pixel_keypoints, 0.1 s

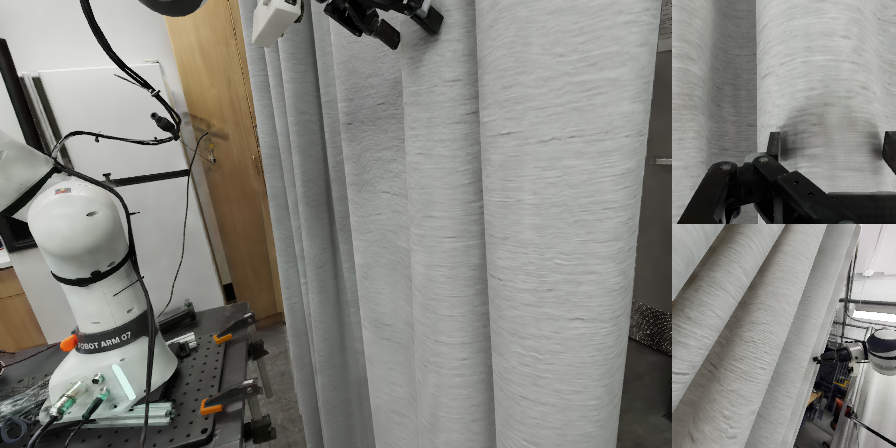R 98 -236 418, 82 34 46, -40 -25 88, 76. Camera 469, -15 -94 -31

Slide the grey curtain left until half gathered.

R495132533595203537552232522
